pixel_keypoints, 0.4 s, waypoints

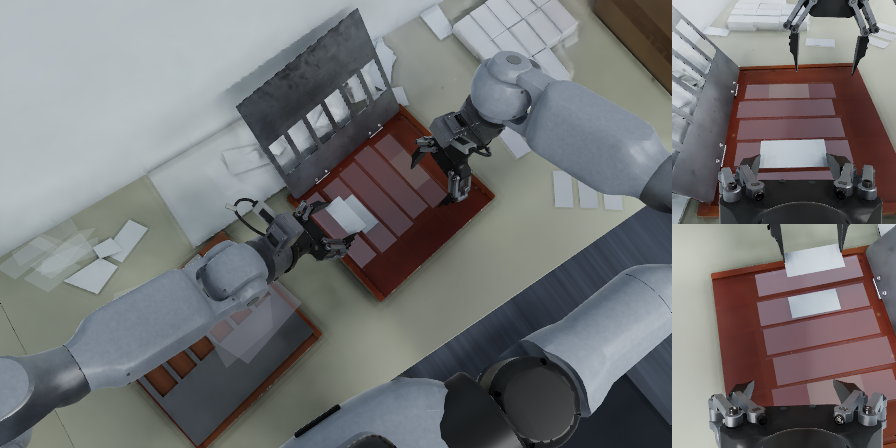R 167 -70 1210, -29 44 85, -52 -82 25, 89. L 10 -9 1191, 55 -28 78, 66 72 -21, 74. Camera 1222, 0 -28 -96

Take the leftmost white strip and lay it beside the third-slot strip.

R549411490549499491507433489 L467523500521518501491469499
